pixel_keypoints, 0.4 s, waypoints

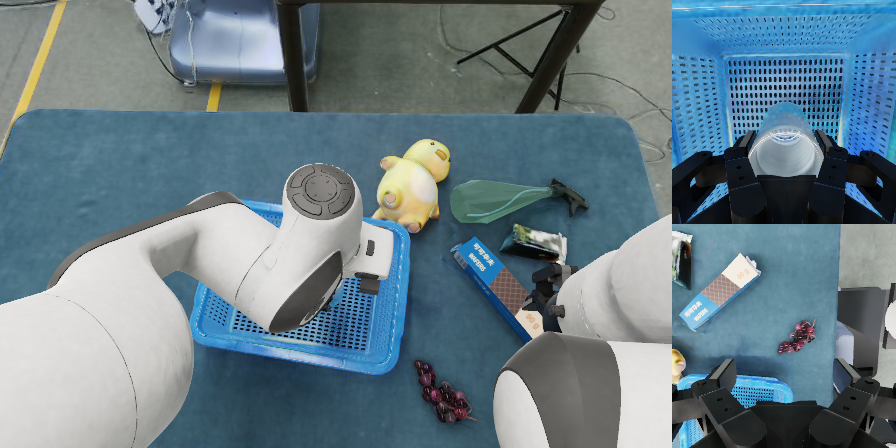R 233 142 536, 1 40 92, -6 92 -40, 85. L -12 94 758, 1 39 92, -17 91 -38, 51. Camera 858, -1 -40 -92

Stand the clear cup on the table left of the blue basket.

L400508431414567450418538431
